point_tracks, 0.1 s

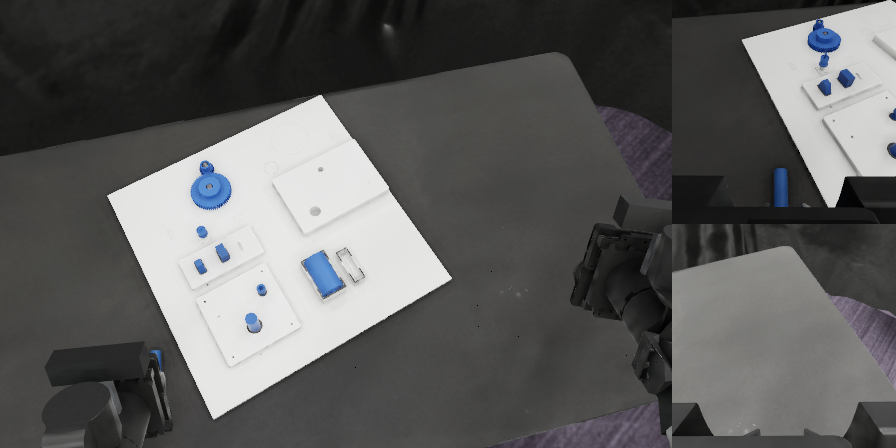R 318 65 687, 11 -41 90, 99 13 -6, 37. L -237 203 711, -8 -46 88, 99 -9 5, 27. Camera 780, 1 -42 -91
0: (630.0, 334.7, 0.579)
1: (571.1, 273.6, 0.689)
2: (618.4, 280.1, 0.686)
10: (126.5, 462.1, 0.605)
11: (168.4, 381.2, 0.712)
12: (131.0, 385.0, 0.710)

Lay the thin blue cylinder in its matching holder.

0: (629.8, 334.6, 0.579)
1: (570.9, 273.4, 0.689)
2: (618.4, 280.0, 0.686)
10: (126.7, 460.7, 0.608)
11: (167.4, 380.8, 0.715)
12: (130.4, 385.2, 0.713)
